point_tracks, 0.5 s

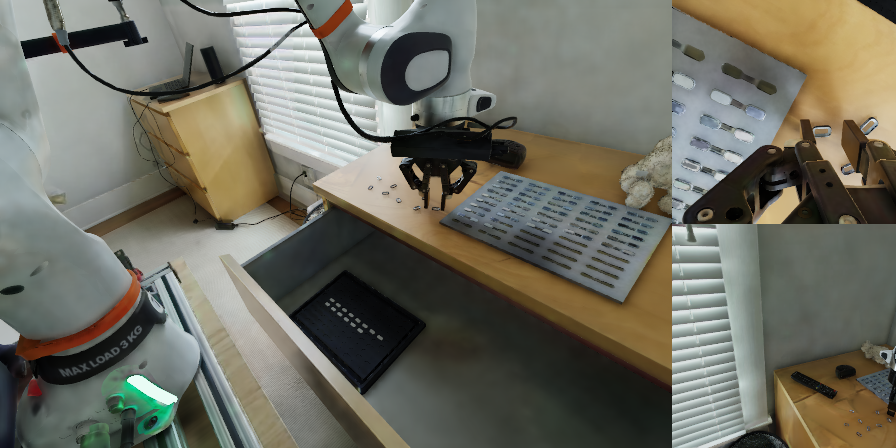R 194 -43 644, 14 78 61, -92 -13 38, 27. Camera 407, -16 -78 -60
0: (438.0, 145.4, 0.571)
1: (447.6, 203.2, 0.635)
2: (423.0, 200.6, 0.653)

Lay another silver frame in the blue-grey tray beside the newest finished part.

0: (438.2, 143.9, 0.571)
1: (449.0, 201.7, 0.635)
2: (424.0, 199.8, 0.653)
